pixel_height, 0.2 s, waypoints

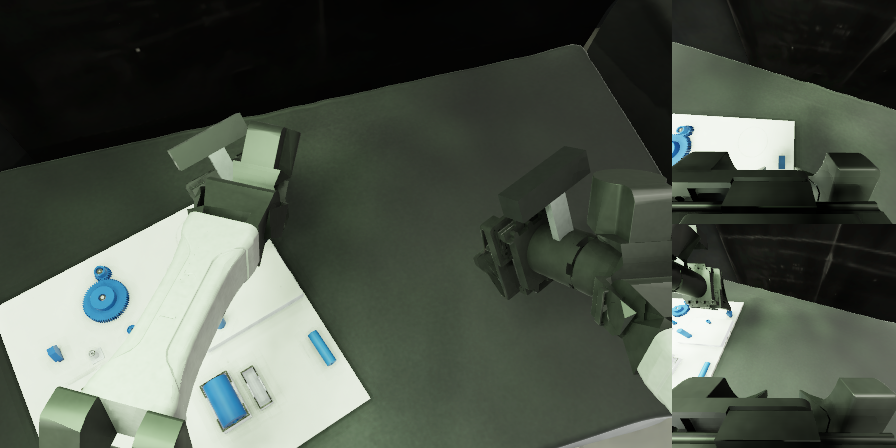R 195 620 258, -47 64 61, 80 0 60, 48. L -130 693 333, -37 76 53, 82 0 58, 44. Camera 754, 0 90 43, 100 0 0

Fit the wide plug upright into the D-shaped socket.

R497252133500500500499 L245225056499500500501
